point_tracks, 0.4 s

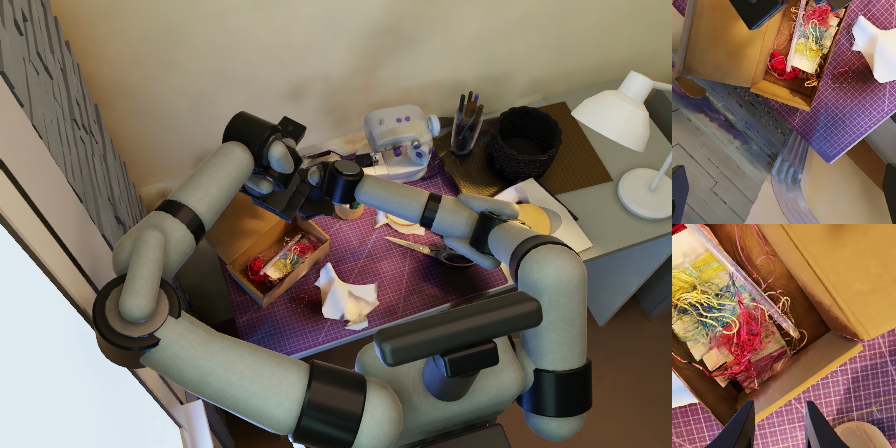R -65 -25 1362, -29 47 83, -14 -88 45, 22. L -119 -46 1072, -6 26 96, 89 46 -7, 89. Camera 1293, 0 -51 -86
0: (320.8, 182.4, 1.262)
1: (306.5, 221.1, 1.352)
2: (304.1, 203.6, 1.371)
10: (260.8, 172.4, 0.956)
11: (293.4, 211.4, 1.068)
12: (235.9, 181.5, 1.076)

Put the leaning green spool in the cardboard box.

0: (349.1, 179.9, 1.266)
1: (322.4, 210.0, 1.359)
2: (330.2, 193.9, 1.380)
10: (261.5, 173.4, 0.958)
11: (293.9, 212.3, 1.070)
12: (236.5, 182.5, 1.077)
